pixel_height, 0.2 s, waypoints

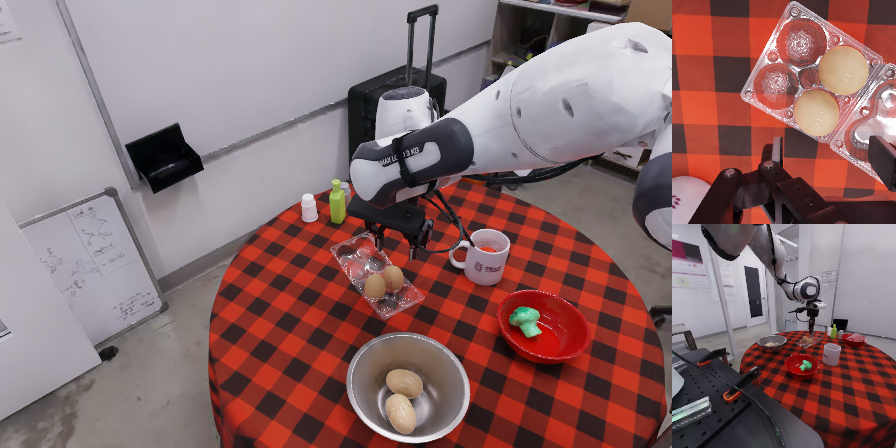R 99 641 689, 1 100 0, -87 1 49, 66. Camera 750, -3 63 77, 100 4 0

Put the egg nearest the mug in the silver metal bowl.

R394258092500504501499
